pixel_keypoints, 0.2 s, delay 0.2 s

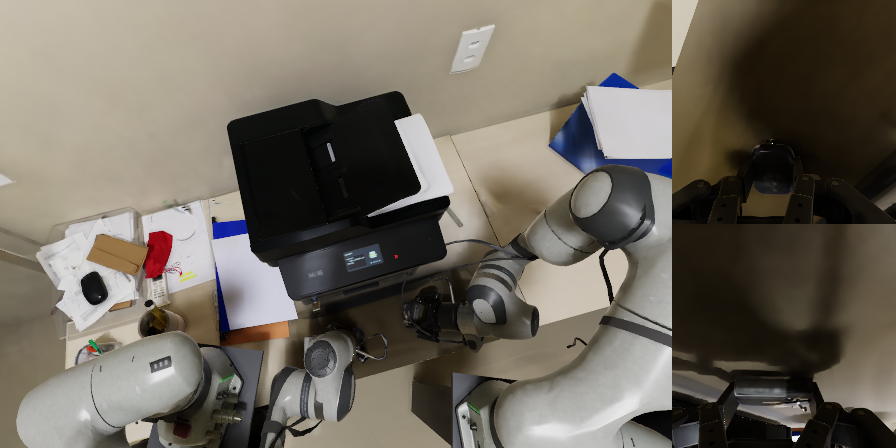R 224 273 1076, -66 15 74, -18 92 -35, 67. L 51 339 1059, 22 19 96, -74 -61 29, 38. Camera 1127, -5 -36 -93

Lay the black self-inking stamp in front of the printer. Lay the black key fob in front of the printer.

R615638481581608486577664479 L508679477506656484528686476
